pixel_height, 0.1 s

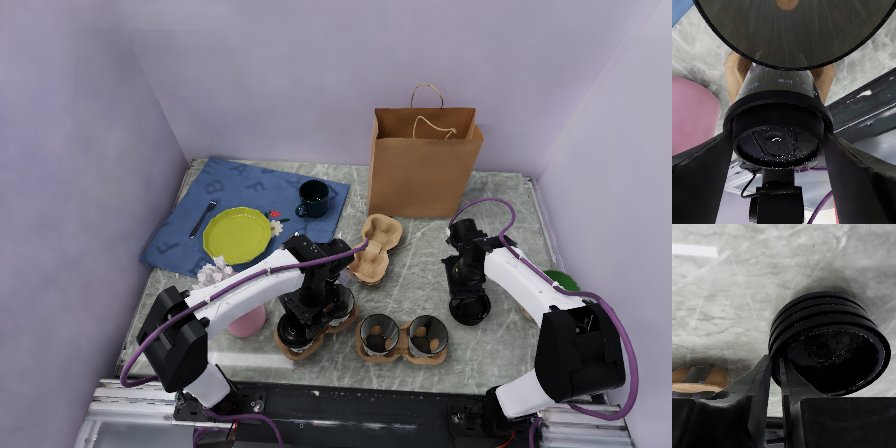R 298 875 366, 0 99 16, 100 -1 4, 9. L -77 820 291, 0 100 -1, 67 0 -74, 74. Camera 935, 0 83 56, 100 0 0

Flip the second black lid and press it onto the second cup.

R455299060500500500497 L301322114499500501497
